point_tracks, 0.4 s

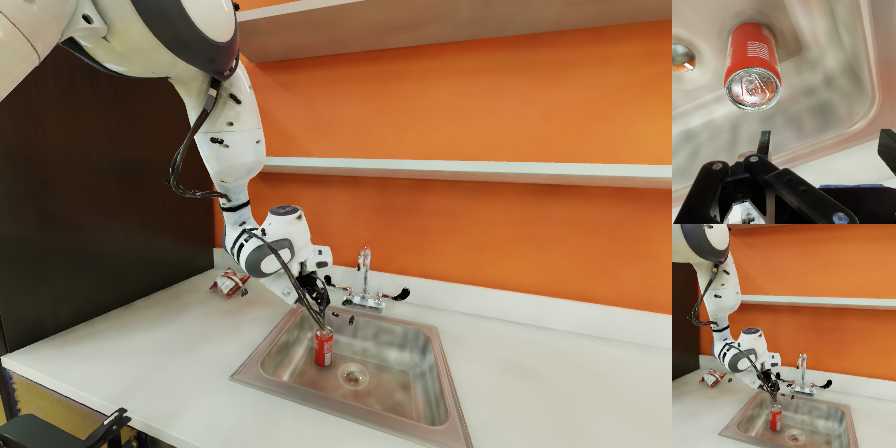R -73 254 676, 13 84 53, -77 -24 59, 83. Camera 420, 5 -99 -16
0: (304.8, 277.5, 0.613)
1: (324.9, 312.4, 0.646)
2: (301.7, 297.1, 0.707)

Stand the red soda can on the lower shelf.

0: (302.1, 295.7, 0.548)
1: (329.3, 328.0, 0.591)
2: (299.1, 315.3, 0.641)
